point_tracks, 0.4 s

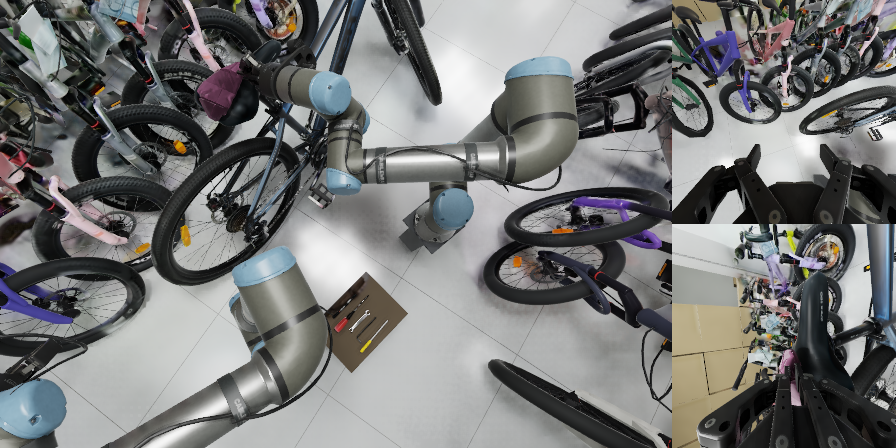R -225 -369 832, -71 -40 59, 40 45 80, 11. L -593 259 671, -29 -18 94, 78 -61 13, 88. Camera 1579, 0 -20 -98
0: (273.5, 80.7, 0.762)
1: (240.2, 68.2, 0.820)
2: (248.0, 78.3, 0.844)
10: (-3.8, 394.8, 0.558)
11: (59.6, 337.3, 0.678)
12: (10.9, 373.3, 0.664)

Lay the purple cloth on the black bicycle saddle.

0: (280.0, 76.5, 0.773)
1: (248.6, 66.3, 0.836)
2: (253.4, 72.9, 0.852)
10: (-3.5, 394.7, 0.558)
11: (59.6, 337.2, 0.678)
12: (11.0, 373.3, 0.664)
